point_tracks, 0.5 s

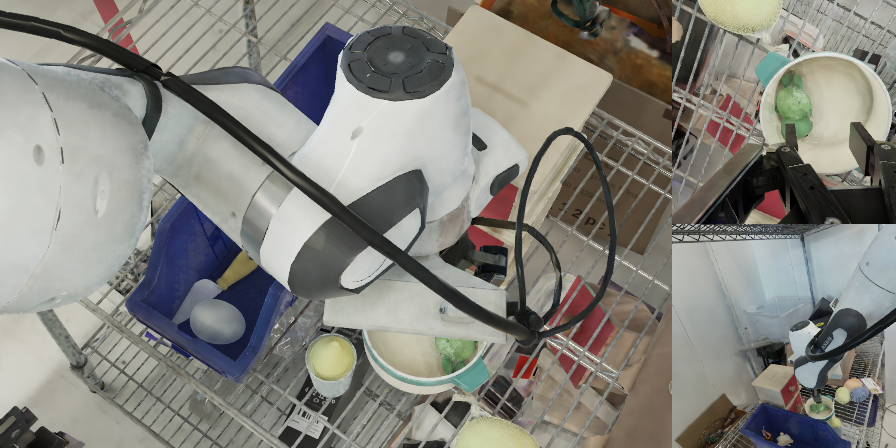R 87 71 871, 15 50 86, -98 -6 20, 44. Camera 917, 0 -47 -88
0: (421.9, 237.4, 0.768)
1: (465.5, 303.4, 0.865)
2: (396.5, 298.1, 0.877)

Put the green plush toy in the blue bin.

0: (435.8, 226.4, 0.774)
1: (480.2, 288.2, 0.872)
2: (411.2, 287.7, 0.884)
